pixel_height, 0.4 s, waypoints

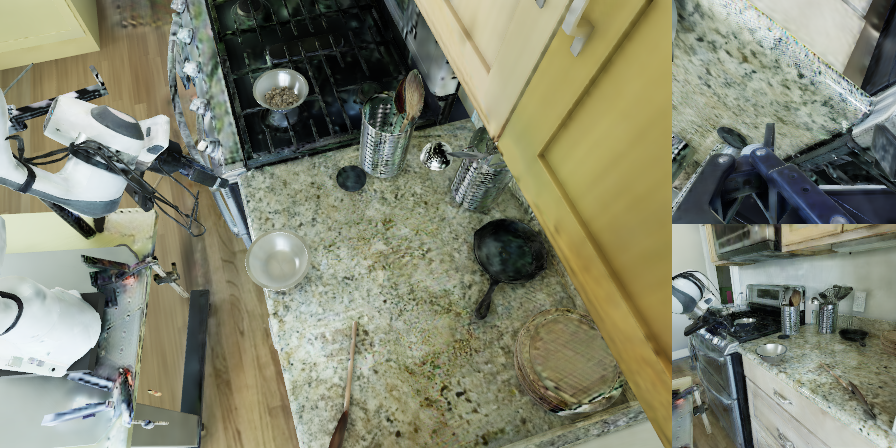R -264 866 541, 63 77 10, -62 43 66, 72. Camera 945, 0 90 44, 100 -1 0

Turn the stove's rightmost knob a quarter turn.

R206161064498456489501
